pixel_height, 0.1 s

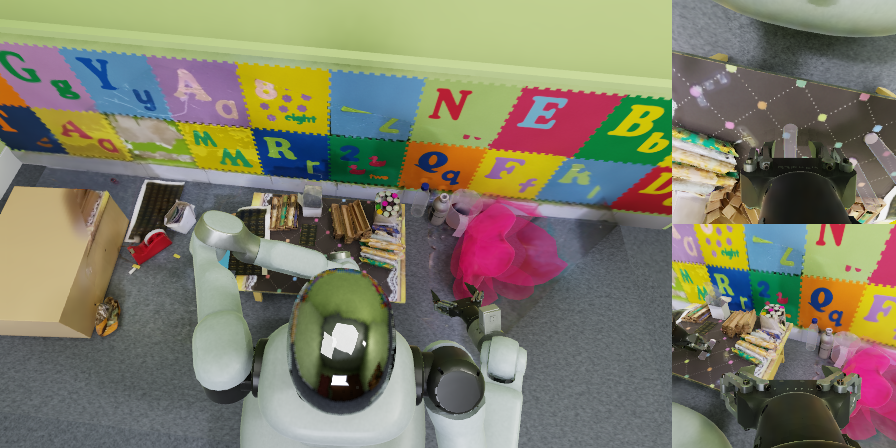R 349 1128 404, -19 58 79, 97 -1 24, 102. L 19 1315 534, -6 91 41, -99 0 -14, 53. Camera 1342, 1 88 48, 100 -2 0

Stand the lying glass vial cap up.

L335265048481499497501
